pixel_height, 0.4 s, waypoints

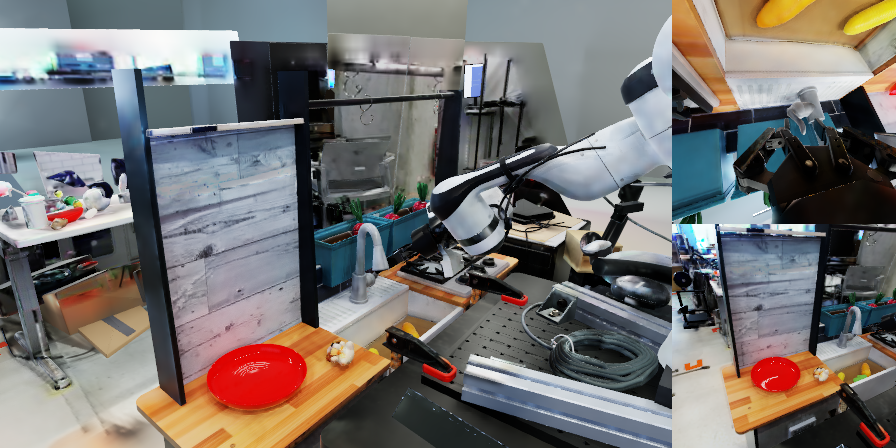R 118 446 1045, -76 61 25, -45 -20 -87, 48. Camera 635, 0 30 95, 100 0 0

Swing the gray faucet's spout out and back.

R397256228496504495499
